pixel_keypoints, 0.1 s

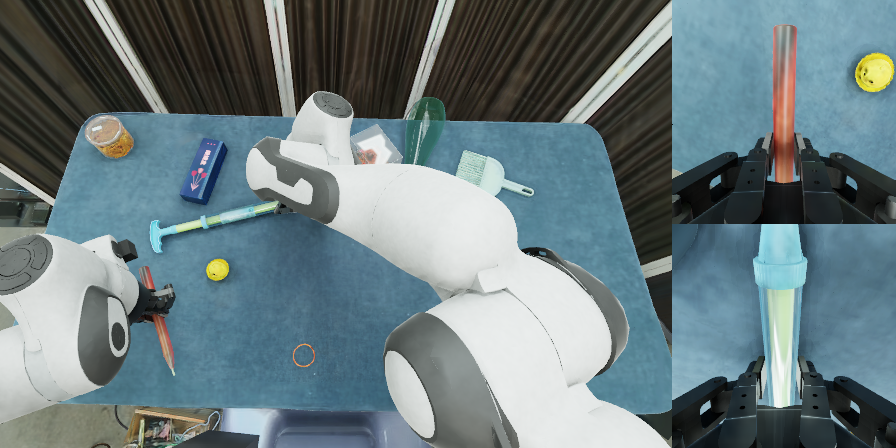R -134 -51 865, -40 44 81, 27 89 -35, 26. L -335 165 684, -2 38 92, 90 -39 18, 18. Camera 813, 2 -37 -93

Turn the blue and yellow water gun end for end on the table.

R458414462441454461443465472 L287615500325629498315636502
